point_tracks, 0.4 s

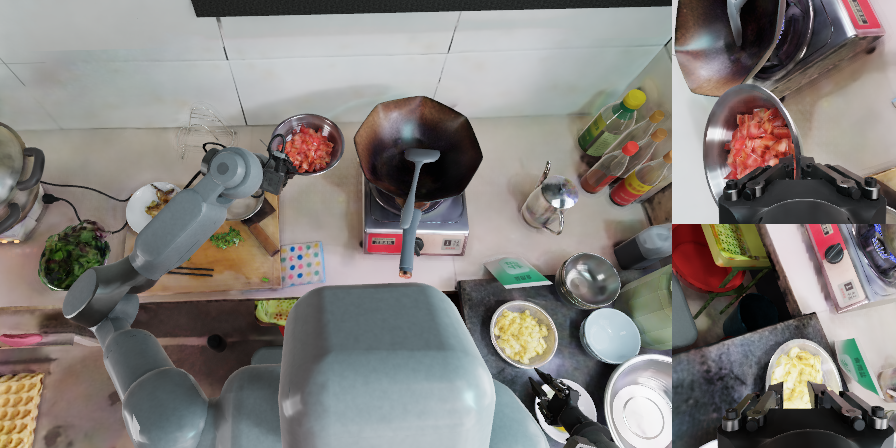R 453 345 1055, -16 -35 92, 33 -90 -28, 27. L -98 -127 1112, 33 -12 93, -30 92 23, 7. Camera 1255, 1 -40 -92
0: (567.7, 413.9, 0.944)
1: (530.2, 383.9, 1.061)
2: (539.5, 367.2, 1.048)
10: (271.9, 172.1, 1.000)
11: (293.4, 176.6, 1.115)
12: (296.6, 165.8, 1.109)

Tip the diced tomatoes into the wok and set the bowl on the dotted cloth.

0: (567.8, 413.7, 0.944)
1: (530.1, 384.0, 1.061)
2: (539.5, 367.0, 1.048)
10: (300.6, 159.0, 1.011)
11: (315.4, 157.7, 1.127)
12: (319.0, 150.4, 1.120)
